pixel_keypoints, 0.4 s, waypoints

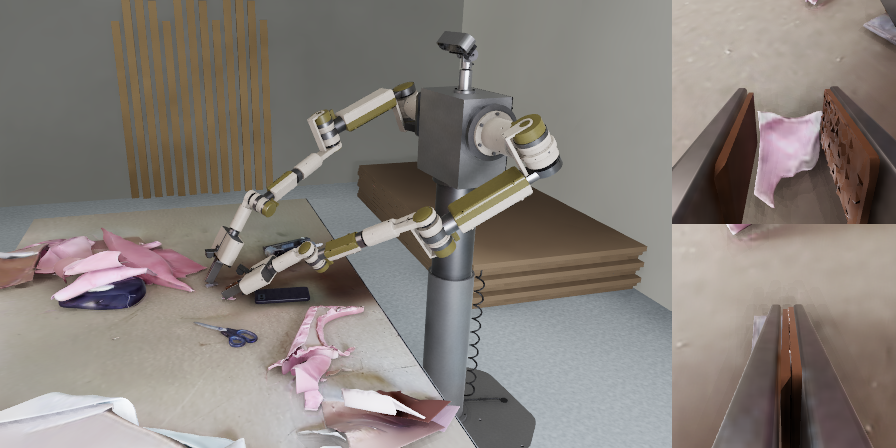R -411 179 2008, -46 88 11, -41 -32 86, 0. L -335 211 1918, -83 46 33, 19 -33 92, 28. Camera 881, 0 -94 -34

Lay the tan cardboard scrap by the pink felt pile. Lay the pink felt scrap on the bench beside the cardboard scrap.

R391535500376585500374581500 L423576501395599495393603508
